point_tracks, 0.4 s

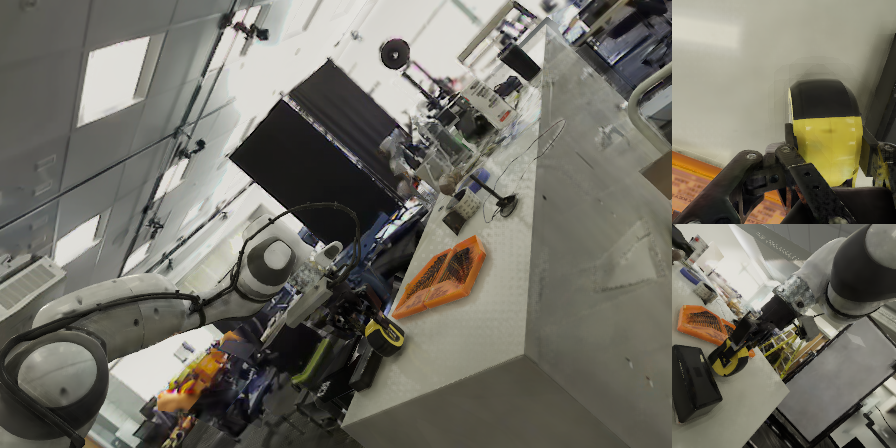R 88 227 895, 75 66 8, -59 61 53, 44. Camera 345, -75 -65 -7
0: (334.9, 293.8, 0.885)
1: (386.7, 322.4, 0.877)
2: (367.5, 336.7, 0.912)

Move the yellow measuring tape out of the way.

0: (334.9, 293.2, 0.884)
1: (380.8, 326.5, 0.886)
2: (373.6, 332.0, 0.899)
